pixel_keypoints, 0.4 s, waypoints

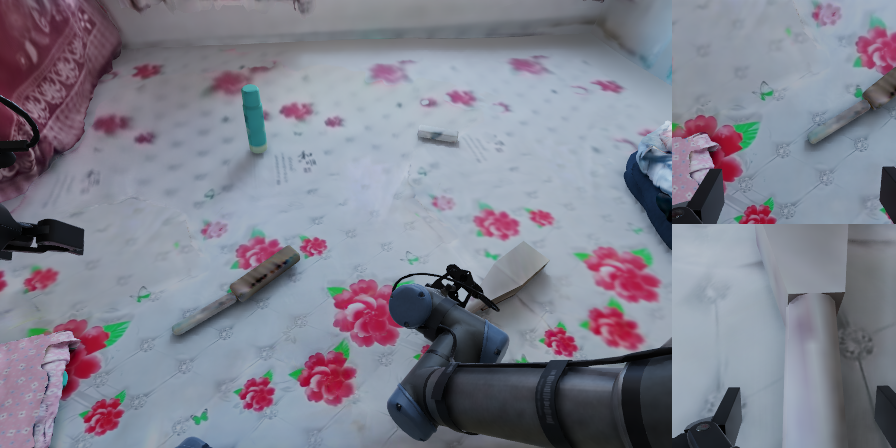R 290 205 913, 54 21 81, 58 61 -54, 77. L -401 37 538, -7 25 97, 99 -7 9, 87. Camera 841, 2 -68 -74

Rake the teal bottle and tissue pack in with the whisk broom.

R606630516613620502631645526
